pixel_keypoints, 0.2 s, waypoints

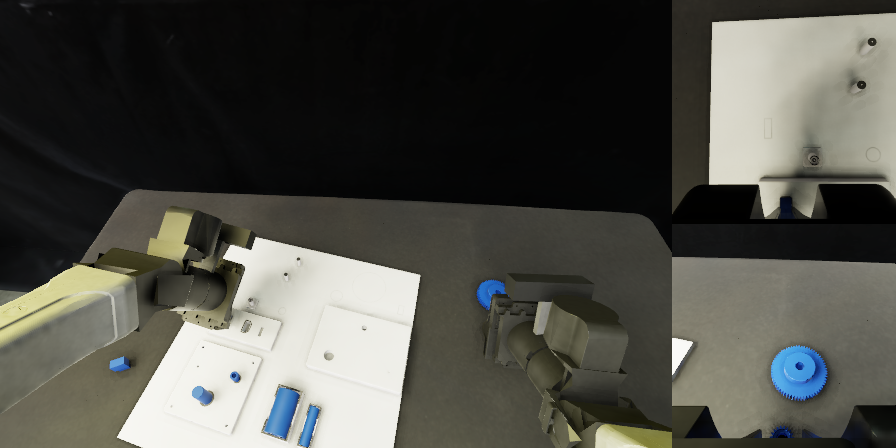R 264 174 552, 6 -26 96, 100 3 -6, 35. L -189 161 569, 10 25 96, 96 24 -16, 7. Camera 569, -3 -63 -78

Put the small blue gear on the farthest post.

R697737500644658499676660500 L343648501393648498382643499
